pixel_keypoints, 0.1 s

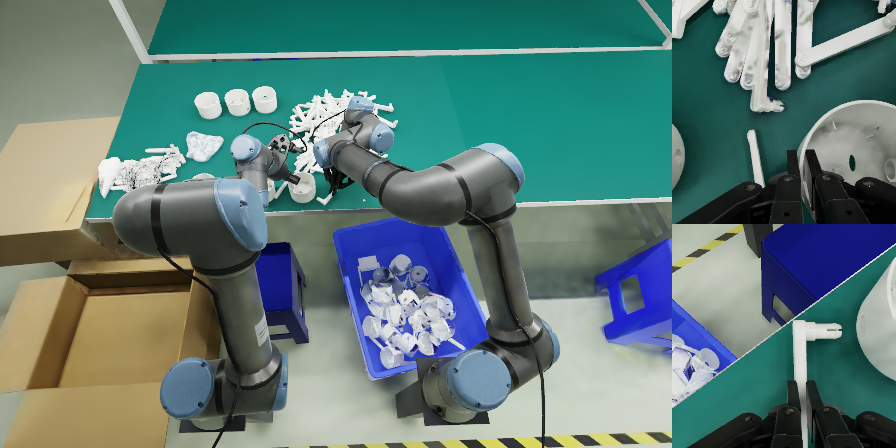R -10 -111 1238, -28 78 56, -82 -49 28, 7. L -148 -151 1231, 29 14 95, 83 45 -33, 7. Camera 1043, 0 -50 -87

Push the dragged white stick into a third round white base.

R504405499495452501492449499 L441419501459435502455432499
